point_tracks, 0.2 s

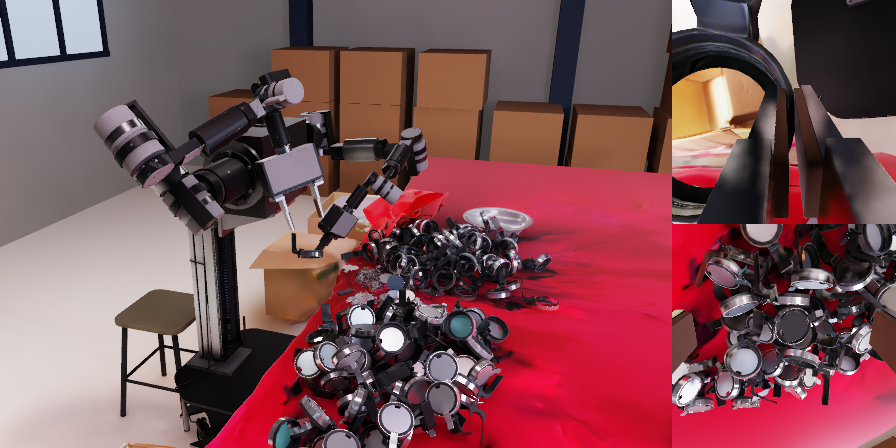R -73 -13 1407, 29 93 24, 83 -37 42, 74. L -61 91 1906, -59 80 9, 36 16 92, 3. Camera 856, 0 -94 -34
0: (290.1, 170.6, 1.378)
1: (288.5, 225.7, 1.388)
2: (322.1, 211.4, 1.427)
10: (338.8, 222.3, 1.896)
11: (318.4, 252.7, 1.917)
12: (315.5, 251.8, 1.896)

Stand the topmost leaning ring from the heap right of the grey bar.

10: (337.5, 230.8, 1.862)
11: (314.2, 260.6, 1.874)
12: (313.7, 260.9, 1.854)
